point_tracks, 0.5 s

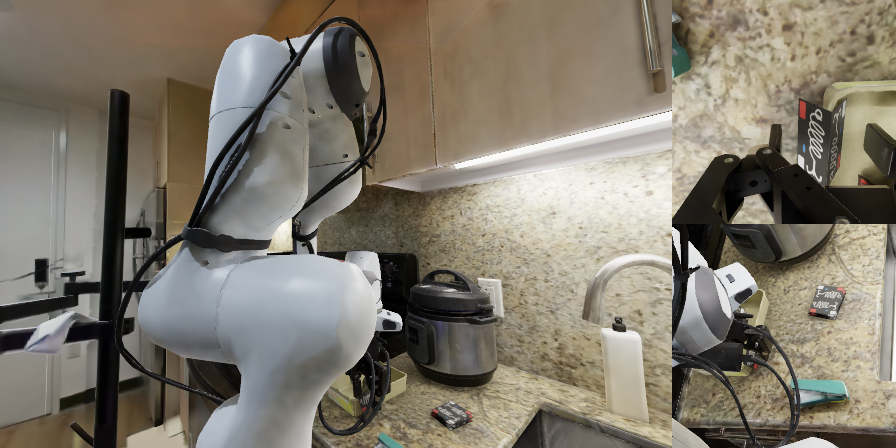R 71 410 627, 3 100 -6, -57 7 82, 61. Camera 404, -4 -100 6
0: (364.6, 347.4, 0.634)
1: (378.8, 408.9, 0.594)
2: (355.6, 392.6, 0.660)

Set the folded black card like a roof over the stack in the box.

0: (363.1, 330.2, 0.633)
1: (386.9, 384.9, 0.615)
2: (344.5, 381.1, 0.638)
